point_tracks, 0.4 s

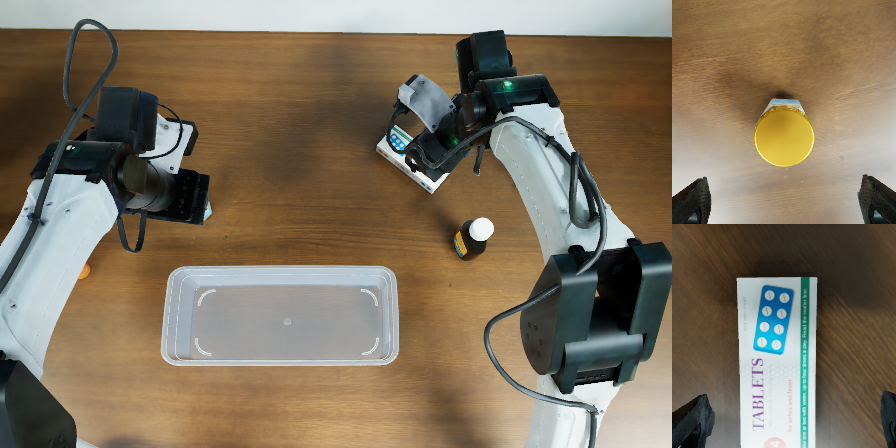R 146 -125 792, -26 4 96, 65 -73 21, 81. L -228 -38 733, 4 6 100, 99 14 -5, 73. Camera 790, 0 -29 -96
0: (467.8, 127.4, 0.676)
1: (408.6, 167.6, 0.781)
2: (448.1, 122.8, 0.803)
10: (145.0, 187.5, 0.613)
11: (210.6, 202.6, 0.731)
12: (148.5, 193.5, 0.735)

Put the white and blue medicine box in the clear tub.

0: (453.2, 139.5, 0.711)
1: (398.7, 178.7, 0.815)
2: (436.8, 135.5, 0.838)
10: (144.9, 187.5, 0.613)
11: (210.6, 202.6, 0.731)
12: (148.3, 193.7, 0.735)
